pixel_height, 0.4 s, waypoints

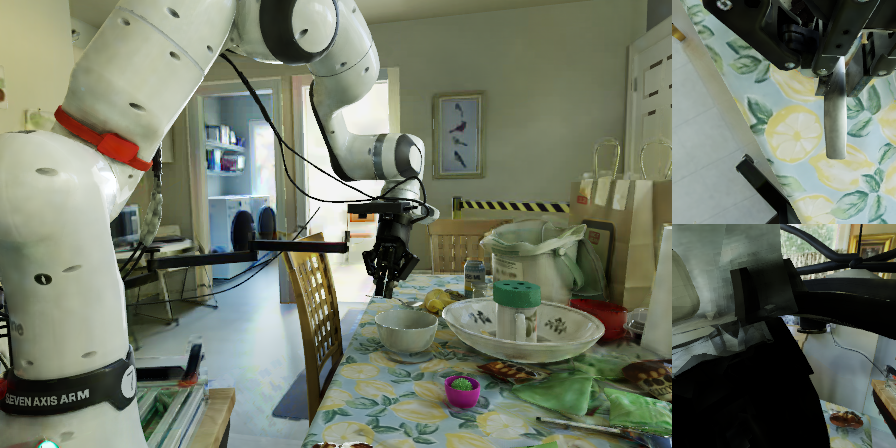R 94 223 859, -23 93 -30, 76 -3 -65, 15. Camera 375, 0 9 100, 100 3 0

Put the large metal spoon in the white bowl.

R386320089498495506485
